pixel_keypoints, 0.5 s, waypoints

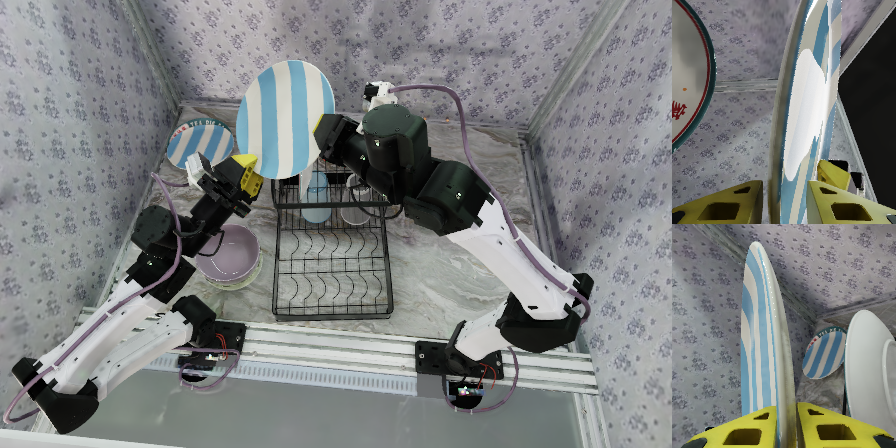R -16 -158 620, -56 -58 60, 67 11 73, 5. L -142 -105 675, 65 -76 7, -25 -29 -92, 16. Camera 947, 1 -49 -87

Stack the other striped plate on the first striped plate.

R535407499480345484500358511 L374490503417408517422416495
